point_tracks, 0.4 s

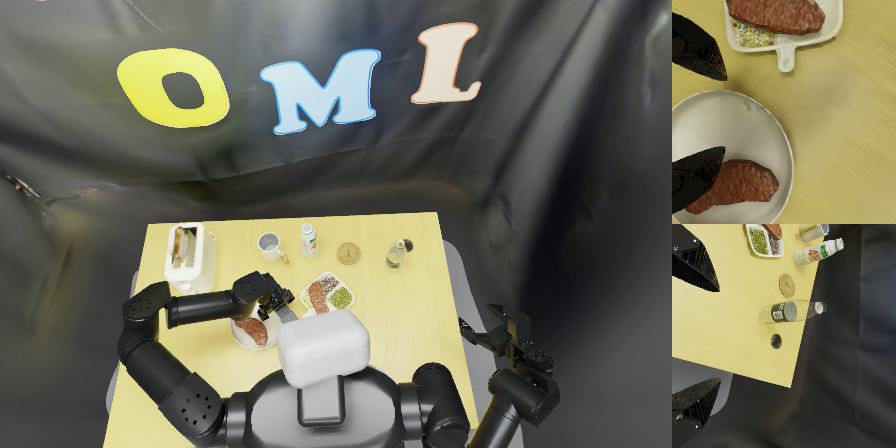R 408 260 1152, -35 -39 85, 91 -37 20, 92. L -204 302 1342, -2 46 89, -80 53 -29, 74. Camera 1389, -1 -47 -88
0: (499.3, 335.3, 1.049)
1: (455.3, 317.8, 1.140)
2: (486.3, 302.3, 1.163)
10: (274.1, 300.3, 1.235)
11: (266.8, 317.8, 1.328)
12: (289.4, 301.9, 1.355)

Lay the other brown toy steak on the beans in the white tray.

10: (245.2, 316.4, 1.212)
11: (243.1, 336.2, 1.300)
12: (262.3, 314.9, 1.334)
